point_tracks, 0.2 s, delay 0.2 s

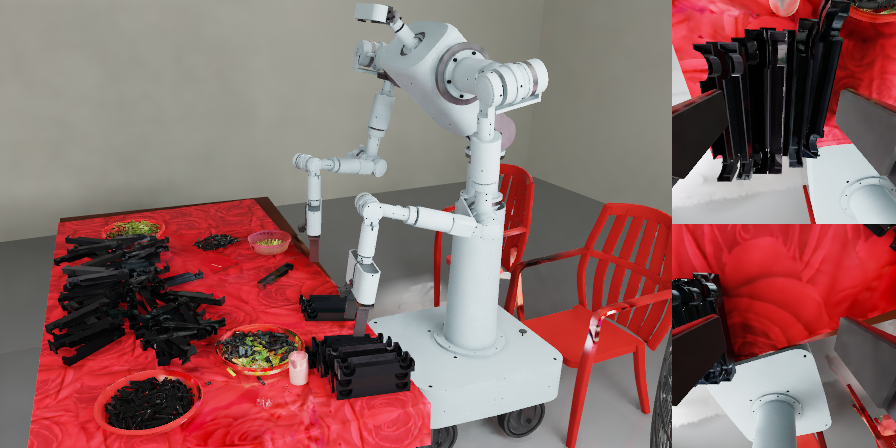R -74 97 2140, -1 94 34, -1 -35 94, 88. L 48 258 1640, -14 94 31, -22 -33 92, 88. Camera 964, 0 -94 -34
0: (314.3, 219.3, 2.098)
1: (314.1, 258.7, 2.089)
2: (314.7, 246.4, 2.190)
10: (361.3, 280.6, 1.603)
11: (349.6, 312.9, 1.690)
12: (359.6, 332.6, 1.591)

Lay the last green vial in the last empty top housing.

done
